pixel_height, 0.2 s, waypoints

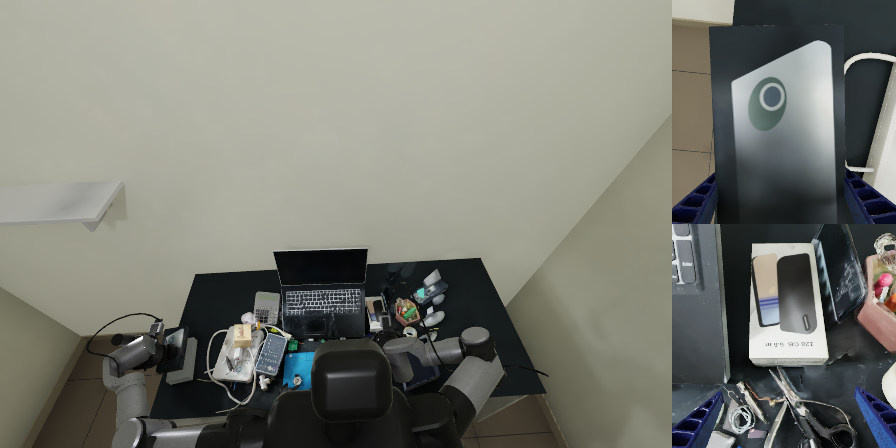R 175 1231 508, -6 73 68, 100 1 8, 102. L -665 1166 407, -7 92 39, 98 0 18, 88. Camera 1313, -1 73 68, 100 2 0

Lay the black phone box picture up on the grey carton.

R382333082500500500501 L172358115497498499486
